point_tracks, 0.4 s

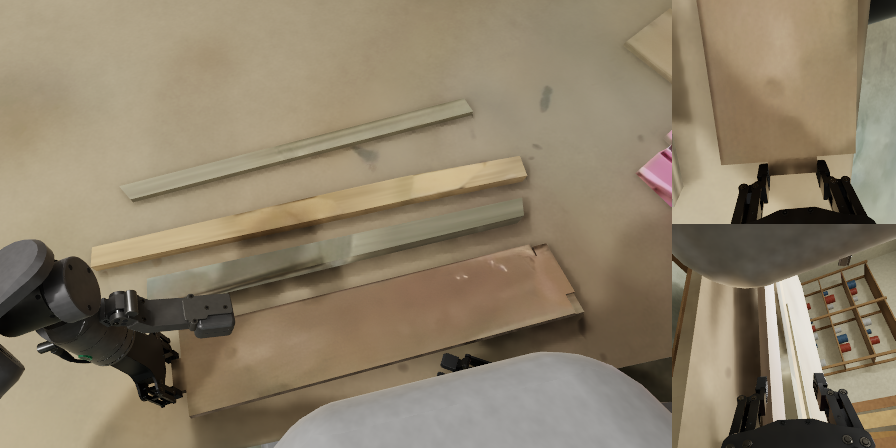R 143 189 670, -93 -28 24, 1 -66 -75, 44. L -216 198 691, 20 51 83, 26 79 -55, 45. Camera 777, 0 -37 -93
0: (544.9, 407.4, 0.641)
1: (444.4, 383.6, 0.695)
2: (452.8, 360.9, 0.646)
10: (122.2, 345.7, 0.591)
11: (173.9, 399.2, 0.673)
12: (169.6, 352.2, 0.709)

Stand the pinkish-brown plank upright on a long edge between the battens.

0: (545.1, 407.6, 0.642)
1: (444.7, 383.6, 0.695)
2: (453.0, 361.3, 0.647)
10: (144.1, 327.1, 0.586)
11: (190.6, 372.3, 0.675)
12: (189.1, 358.2, 0.687)
